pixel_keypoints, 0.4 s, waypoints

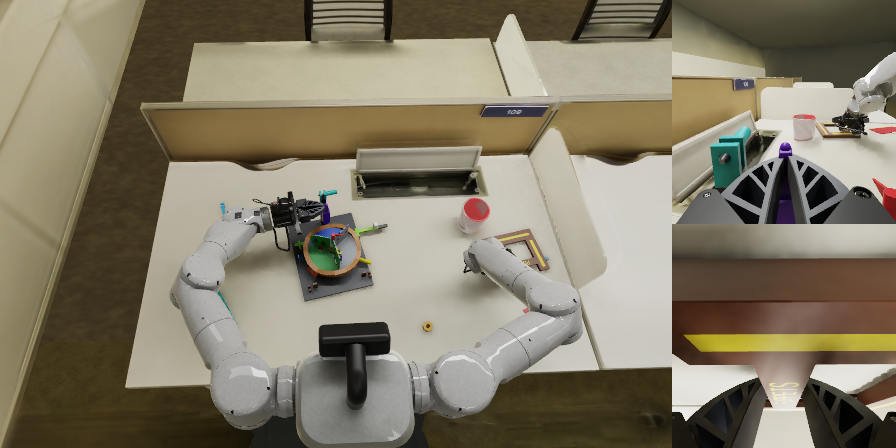R 607 135 1367, 68 19 71, -24 -86 45, 24. L -41 -52 1273, 97 -21 13, 25 85 -46, 10. Camera 1272, 1 -48 -87

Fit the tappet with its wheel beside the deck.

R667554500682564504680557496 L450492513488484514486476511
